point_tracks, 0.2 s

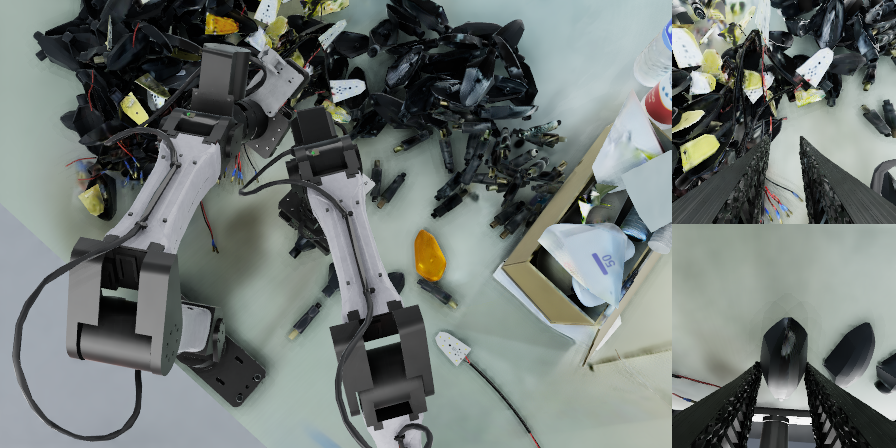R -36 14 1047, -15 35 92, 76 64 -11, 46. L -85 -164 1027, 37 -24 90, 76 64 -14, 33. Camera 1052, 0 -24 -97
0: (322.9, 203.1, 0.936)
1: (295.3, 219.2, 1.051)
2: (328.8, 247.3, 1.043)
10: (238.2, 122.1, 0.920)
11: (292.2, 124.0, 1.024)
12: (265.5, 102.0, 1.031)

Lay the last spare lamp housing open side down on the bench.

0: (322.4, 207.4, 0.946)
1: (298.1, 228.2, 1.060)
2: (326.5, 251.4, 1.052)
10: (238.2, 122.1, 0.920)
11: (291.9, 123.7, 1.024)
12: (265.8, 102.3, 1.031)
